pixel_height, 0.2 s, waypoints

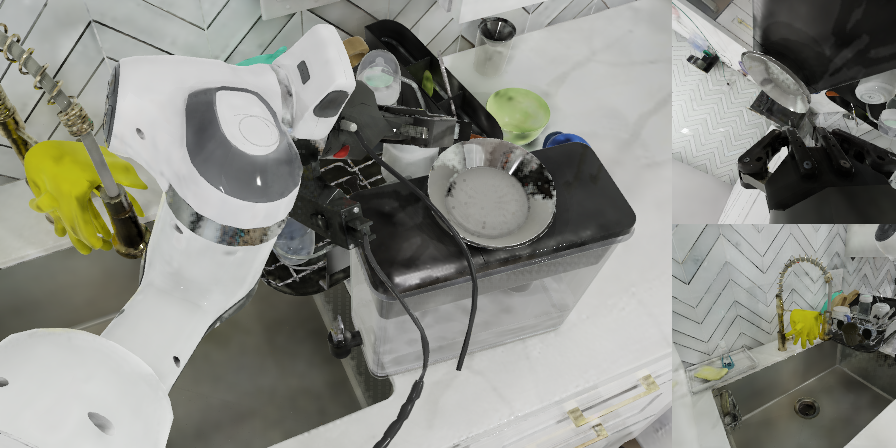R 118 508 477, 86 41 31, -50 52 69, 25. Camera 832, 0 82 57, 100 1 0

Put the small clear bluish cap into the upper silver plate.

R428101344499509516536
